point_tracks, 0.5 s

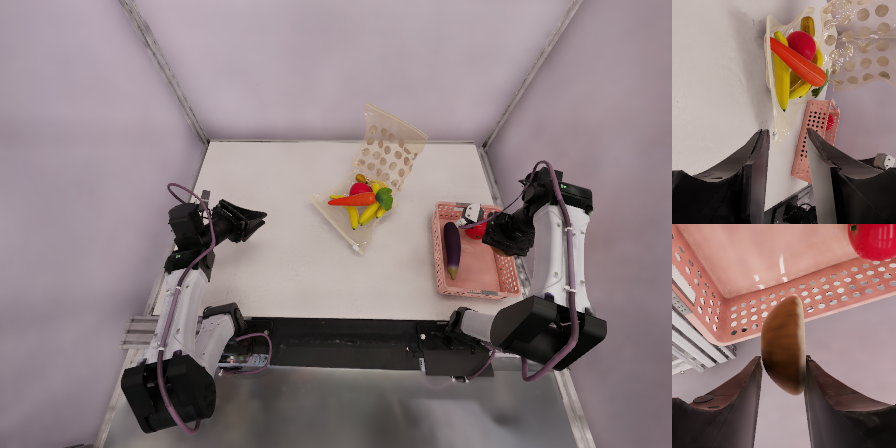R 442 58 717, 4 37 93, 36 -87 33, 28. L -217 -21 772, 43 -51 75, 39 -64 -66, 27. Camera 838, -1 -50 -87
0: (537.8, 230.5, 0.605)
1: (506.6, 255.0, 0.709)
2: (509.6, 238.4, 0.724)
10: (226.3, 240.5, 0.682)
11: (259.4, 210.9, 0.756)
12: (256.0, 222.1, 0.787)

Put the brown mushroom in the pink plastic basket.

0: (536.8, 232.7, 0.605)
1: (505.1, 255.4, 0.710)
2: (507.5, 240.8, 0.724)
10: (226.4, 240.5, 0.682)
11: (259.4, 210.9, 0.756)
12: (256.1, 221.9, 0.787)
